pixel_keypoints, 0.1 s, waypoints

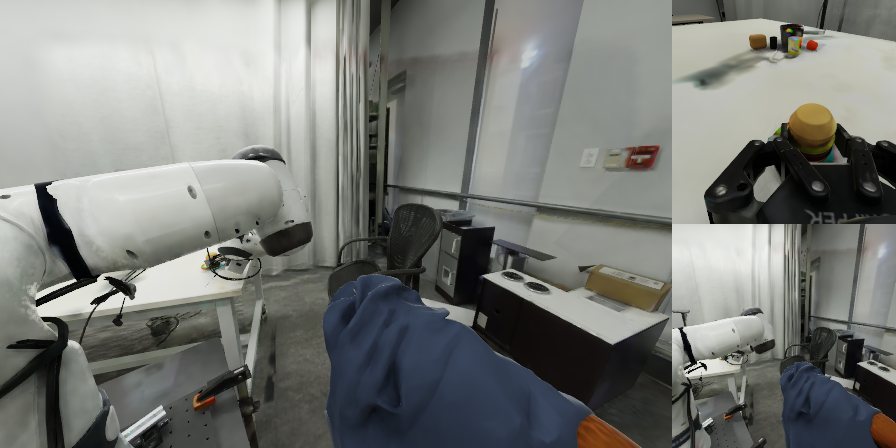R -529 153 920, -85 25 46, 40 -25 88, 56. Camera 413, -2 -96 -26

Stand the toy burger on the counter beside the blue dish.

R395546504374556524382552485
